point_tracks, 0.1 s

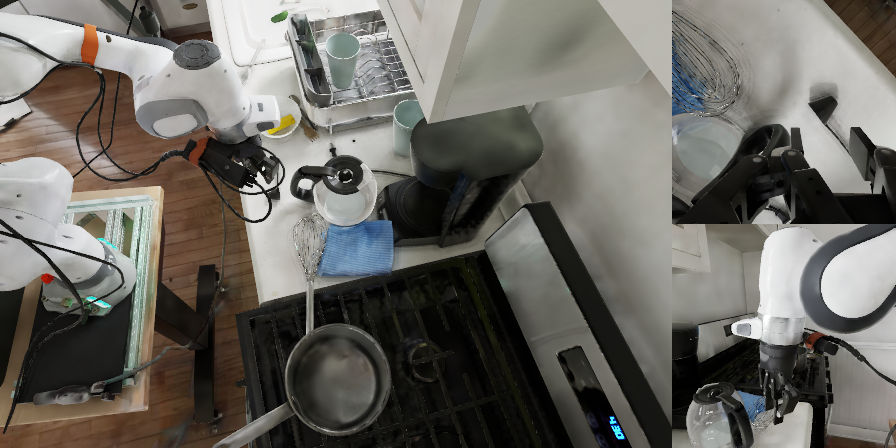R -167 -111 965, 14 44 89, -83 -43 34, 40. Camera 958, 0 -44 -90
0: (244.2, 142.2, 0.858)
1: (272.1, 179.9, 0.955)
2: (251.5, 169.4, 0.975)

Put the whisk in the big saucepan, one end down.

0: (242.6, 154.3, 0.839)
1: (270.2, 190.0, 0.939)
2: (247.5, 180.6, 0.955)
